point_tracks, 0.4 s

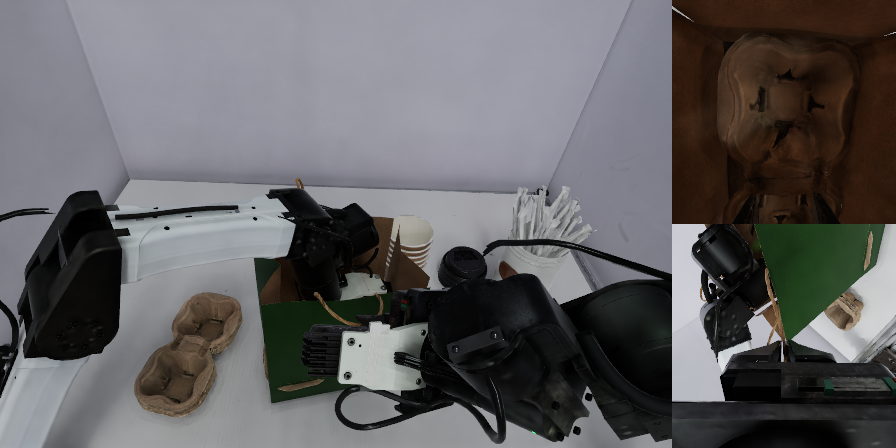R 33 102 429, -61 -6 79, -10 99 0, 4. L -5 175 680, 16 75 64, 28 59 -76, 32. Camera 676, 3 -75 -66
0: (469.5, 362.8, 0.334)
1: (369.4, 312.8, 0.429)
2: (367.0, 335.9, 0.429)
10: (318.8, 283.6, 0.603)
11: (337.2, 345.9, 0.660)
12: (328.3, 320.3, 0.700)

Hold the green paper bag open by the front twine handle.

0: (468.3, 353.1, 0.336)
1: (367.4, 306.4, 0.430)
2: (365.0, 327.9, 0.430)
10: (311.9, 271.9, 0.581)
11: (335.8, 334.2, 0.642)
12: (327.1, 308.3, 0.680)
